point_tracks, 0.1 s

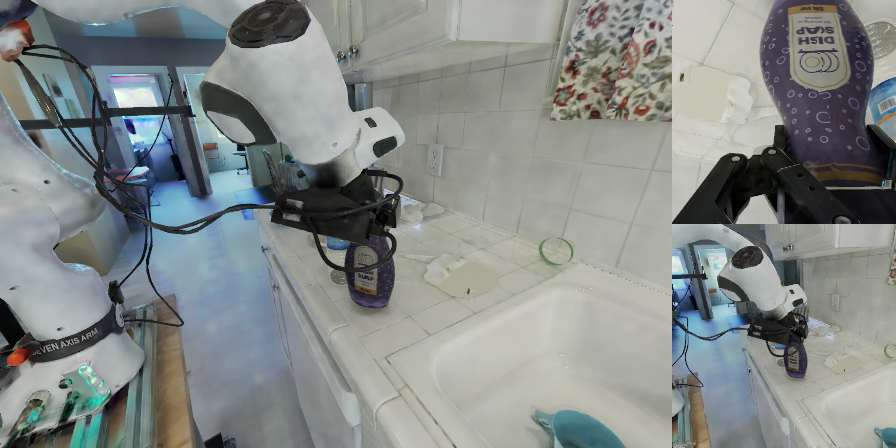R 60 5 500, 35 50 79, -86 -17 49, 61. Camera 376, -7 -92 -38
0: (348.3, 186.4, 0.405)
1: (390.4, 230.7, 0.480)
2: (349.4, 222.8, 0.520)

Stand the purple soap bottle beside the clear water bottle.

0: (344.7, 183.5, 0.398)
1: (379.3, 225.1, 0.483)
2: (358.3, 221.8, 0.503)
